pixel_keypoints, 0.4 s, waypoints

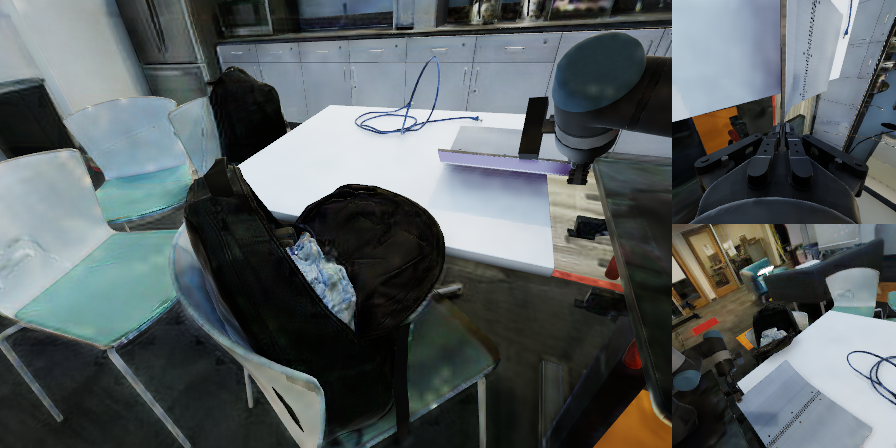R 435 -110 578, 56 19 81, 23 -97 7, 6. Camera 369, -8 -81 -57

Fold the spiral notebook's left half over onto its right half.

R753337482746395484748379485
